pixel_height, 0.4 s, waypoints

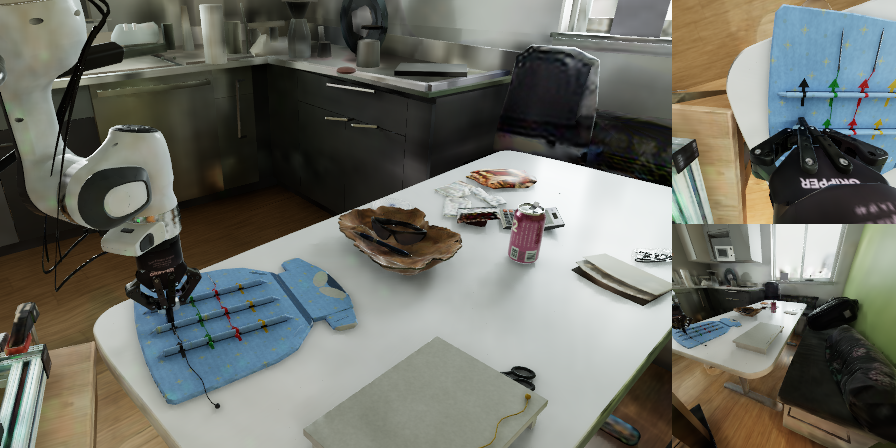R -297 553 756, 1 100 0, 89 -1 45, 1. Camera 572, 0 44 90, 100 0 0

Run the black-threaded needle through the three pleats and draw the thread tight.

R172316026500499500499
